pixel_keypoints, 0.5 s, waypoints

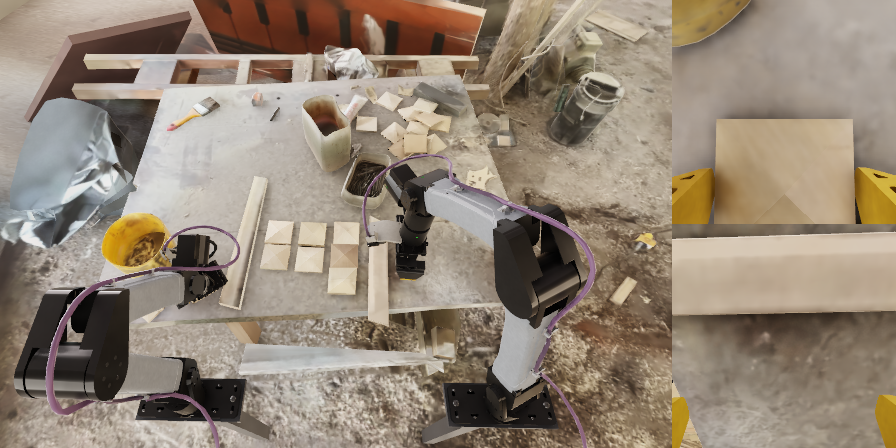R 162 71 876, -4 57 82, 8 -82 57, 93. L -335 146 911, -27 14 95, 82 -48 30, 68. Camera 843, -2 -56 -83

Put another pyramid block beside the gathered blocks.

R579502500569579498568513502 L351565429373547436342573443
